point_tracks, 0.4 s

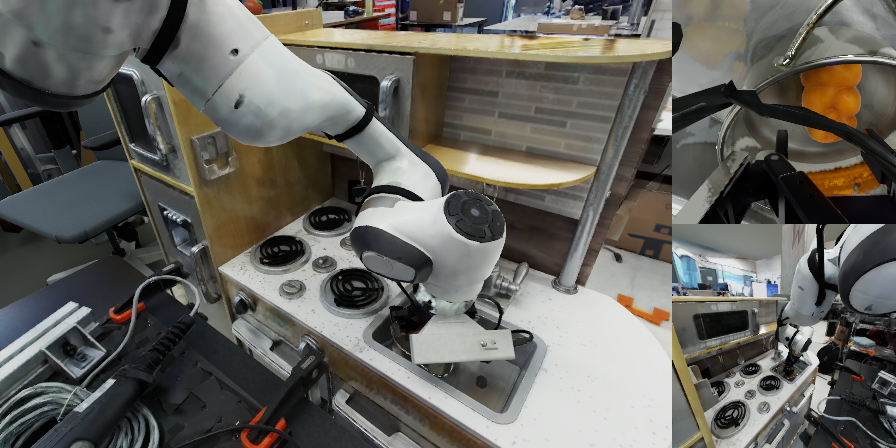R 159 197 683, 3 61 79, -100 6 -1, 54. Camera 509, -5 -84 -54
0: (436.4, 304.2, 0.588)
1: (444.6, 332.2, 0.683)
2: (403.7, 334.8, 0.682)

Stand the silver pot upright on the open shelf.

0: (437.2, 299.2, 0.575)
1: (445.2, 328.1, 0.671)
2: (403.7, 330.6, 0.670)
